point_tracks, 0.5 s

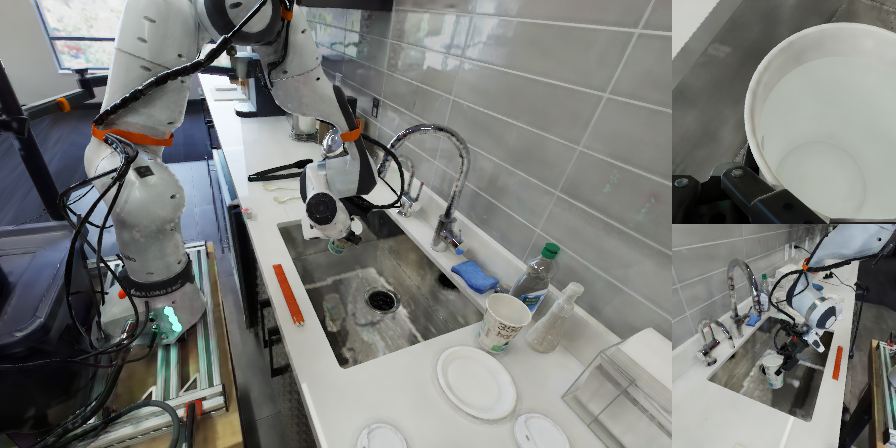R 28 30 1044, 17 18 97, 79 56 -24, 78. Camera 628, 6 -82 -56
0: (338.6, 226.8, 0.927)
1: (332.6, 224.7, 1.056)
2: (357.2, 242.3, 1.032)

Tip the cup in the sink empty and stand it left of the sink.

0: (345.8, 230.0, 0.879)
1: (334.3, 214.1, 0.997)
2: (353.0, 240.6, 1.002)
